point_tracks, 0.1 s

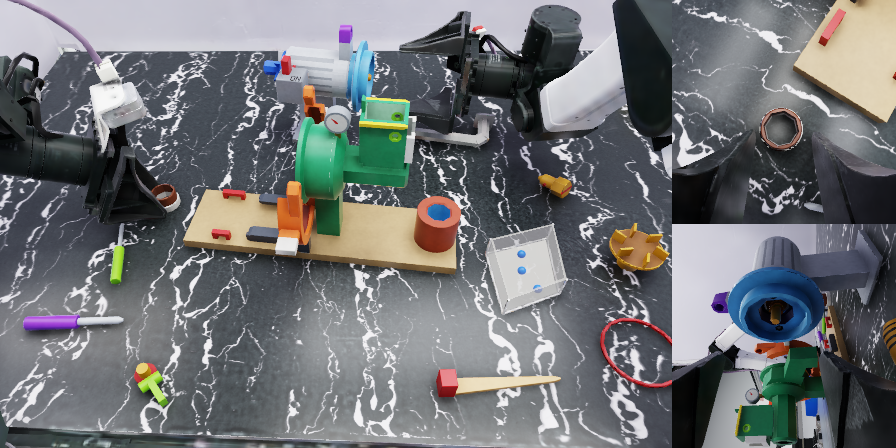R 97 -197 684, -98 -15 15, -1 75 67, 82. L -237 -39 660, 79 9 61, 41 65 -63, 49. Camera 483, -2 -67 -74
0: (498.3, 88.3, 0.665)
1: (411.4, 41.4, 0.650)
2: (403.6, 112.4, 0.718)
10: (50.9, 181.3, 0.587)
11: (160.0, 210.9, 0.638)
12: (150.2, 178.4, 0.682)

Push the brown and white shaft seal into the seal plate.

0: (498.3, 88.0, 0.665)
1: (411.3, 41.3, 0.649)
2: (403.7, 112.4, 0.718)
10: (54.0, 174.1, 0.587)
11: (163.4, 203.7, 0.635)
12: (154.2, 170.0, 0.679)
